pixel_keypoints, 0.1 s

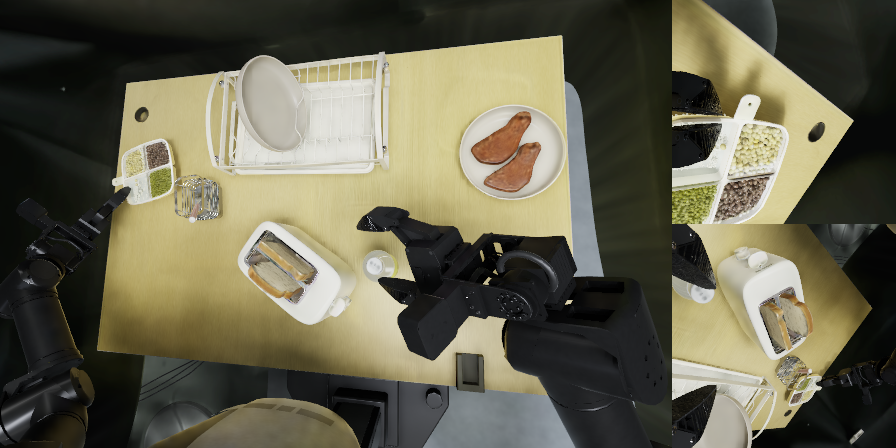R 47 46 557, -60 -2 80, -37 -88 -31, 92. L -581 -92 981, 25 -70 67, 73 -33 -60, 6. Camera 852, -23 -12 -97

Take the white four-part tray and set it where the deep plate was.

R564602535527645516489567530 L262495500293449502290452497
